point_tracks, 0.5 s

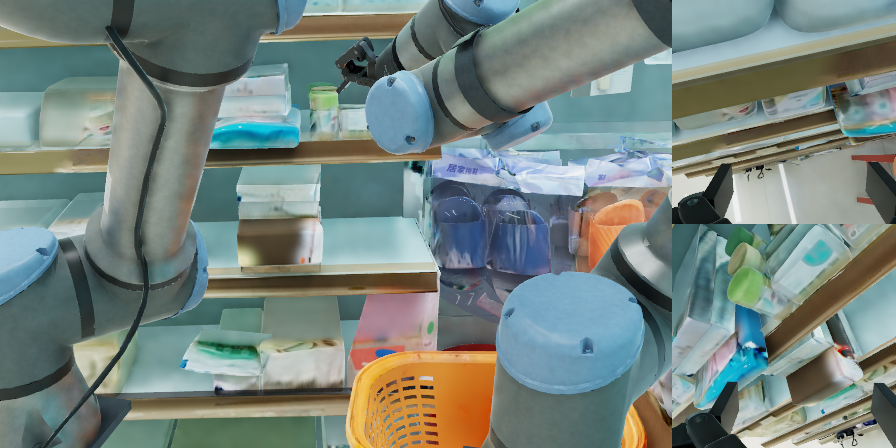R 39 -159 985, -38 27 88, 68 73 7, 88. L -335 -289 982, 9 65 75, 98 6 -17, 87. Camera 1367, 0 -93 -36
0: (401.8, 74.4, 0.879)
1: (337.6, 85.6, 0.981)
2: (388.6, 140.7, 0.989)
10: (70.2, -57.5, 0.892)
11: (137.5, 23.0, 0.973)
12: (68.2, 22.6, 0.991)

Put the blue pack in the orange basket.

0: (367.7, 88.6, 0.910)
1: (309.3, 81.3, 1.009)
2: (349.0, 142.7, 1.026)
